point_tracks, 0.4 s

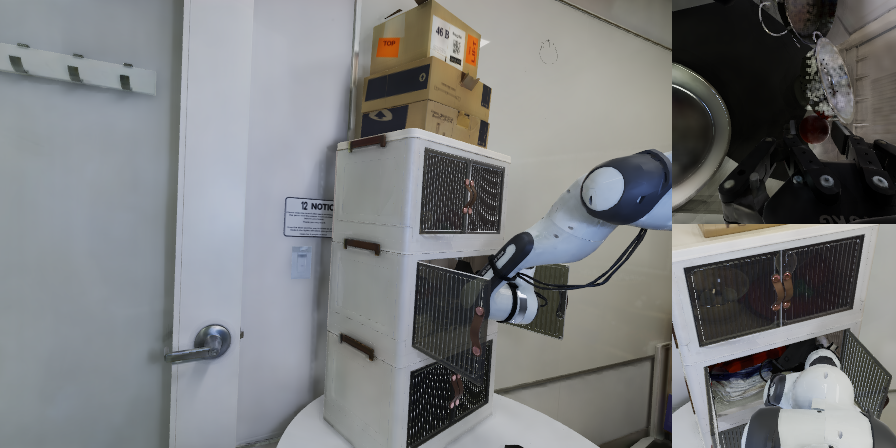R 415 292 1080, -16 62 77, 50 -62 60, 45. Camera 628, 5 -100 -4
0: (478.4, 295.8, 0.987)
1: (457.9, 319.7, 1.060)
2: (463.2, 304.3, 1.099)

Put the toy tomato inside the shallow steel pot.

0: (477.7, 297.3, 1.000)
1: (456.1, 320.2, 1.074)
2: (462.5, 305.6, 1.112)
